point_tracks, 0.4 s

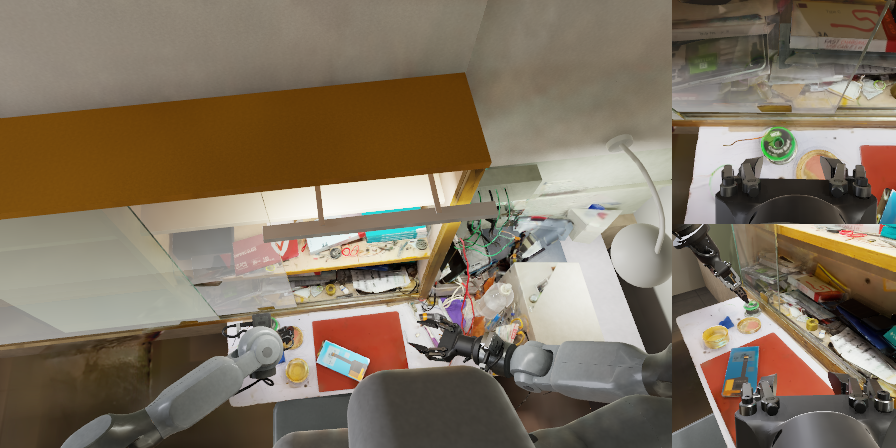R 202 276 1269, -72 -7 69, 44 -81 39, 60. L -167 289 1360, -4 4 100, 99 -12 5, 66. Camera 1423, -2 -44 -90
0: (458.1, 344.4, 1.187)
1: (409.8, 347.6, 1.254)
2: (421.8, 319.4, 1.284)
10: (270.2, 339.0, 1.241)
11: (290.0, 328.7, 1.362)
12: (258.3, 332.8, 1.359)

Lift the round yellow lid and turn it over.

0: (458.1, 344.3, 1.187)
1: (409.7, 347.7, 1.254)
2: (421.8, 319.3, 1.285)
10: (286.8, 347.1, 1.266)
11: (308.9, 338.9, 1.387)
12: (272.6, 341.3, 1.385)
